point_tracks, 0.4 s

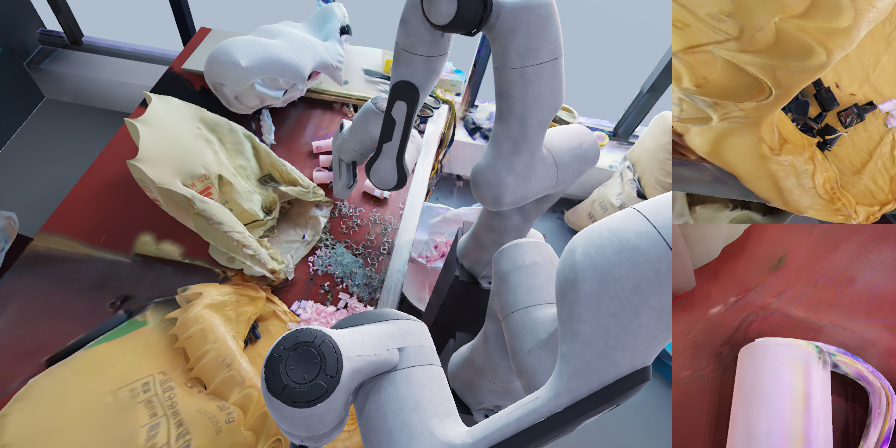R -10 -127 1256, -44 49 75, -2 -84 54, 42. L -27 276 643, 0 54 84, 19 -83 53, 78. Camera 1002, 0 -54 -84
0: (353.0, 149.7, 1.166)
1: (332.5, 186.3, 1.239)
2: (332.0, 168.1, 1.272)
10: (312.1, 405.5, 0.542)
11: (323.2, 387.6, 0.669)
12: (308.4, 462.6, 0.617)

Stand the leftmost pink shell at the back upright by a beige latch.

0: (353.4, 150.2, 1.165)
1: (332.7, 183.5, 1.244)
2: (332.5, 171.3, 1.267)
10: (312.1, 405.4, 0.542)
11: (323.2, 387.7, 0.669)
12: (308.4, 462.7, 0.617)
